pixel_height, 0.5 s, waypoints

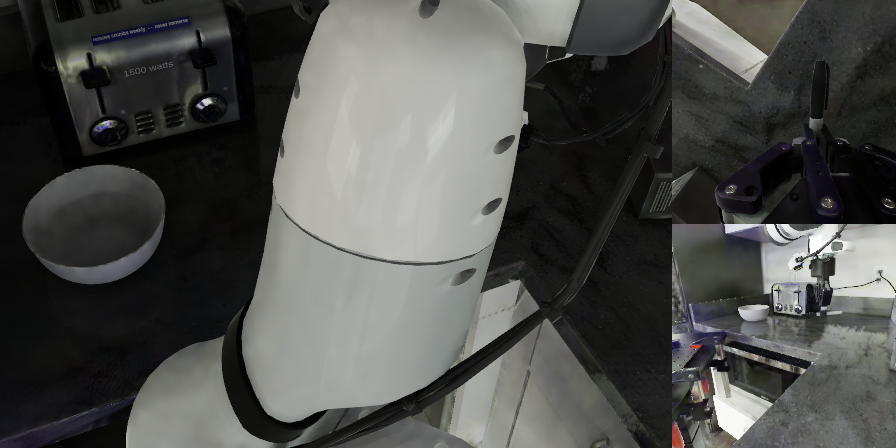R 170 760 779, 5 100 2, -85 3 52, 11. Camera 863, 0 74 67, 100 0 0

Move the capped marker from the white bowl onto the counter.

R577196053501527504489
